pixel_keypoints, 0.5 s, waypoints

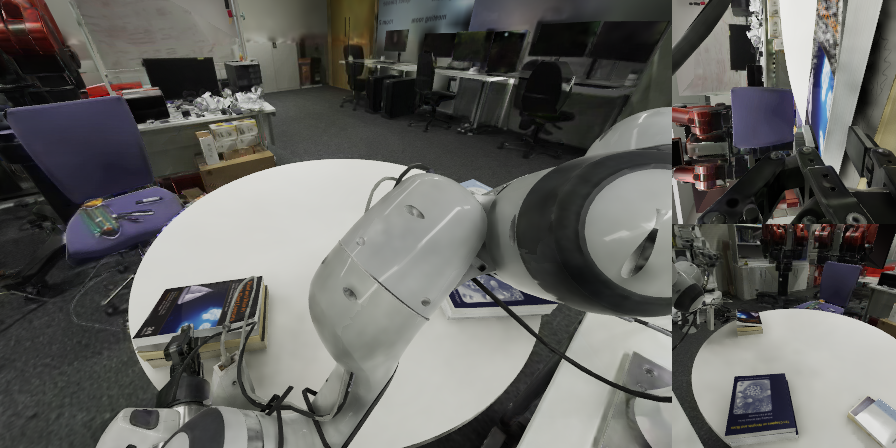R -277 215 511, -38 -39 84, 8 89 45, 31. Camera 562, -3 -80 -60

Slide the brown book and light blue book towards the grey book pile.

R325740291341638379350710351
